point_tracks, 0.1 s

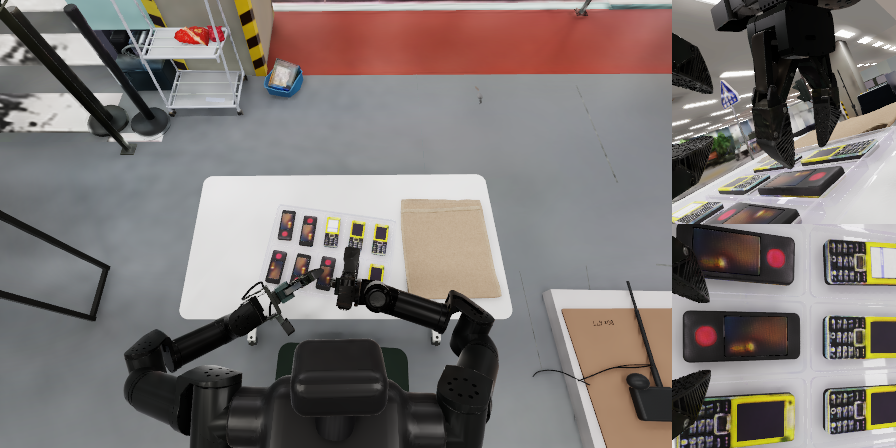R 46 213 1224, 7 8 99, 99 14 -8, 63. L -52 155 1159, 84 -50 21, -18 10 98, 42. Camera 1243, -2 -42 -91
0: (347.7, 286.9, 1.105)
1: (337.4, 281.7, 1.228)
2: (360.3, 285.3, 1.221)
10: (289.7, 288.8, 1.134)
11: (319.4, 269.5, 1.189)
12: (321.9, 270.1, 1.129)

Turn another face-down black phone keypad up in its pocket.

0: (347.2, 288.3, 1.118)
1: (337.1, 283.2, 1.241)
2: (359.8, 286.8, 1.234)
10: (289.7, 288.8, 1.134)
11: (319.3, 269.5, 1.190)
12: (321.9, 270.1, 1.129)
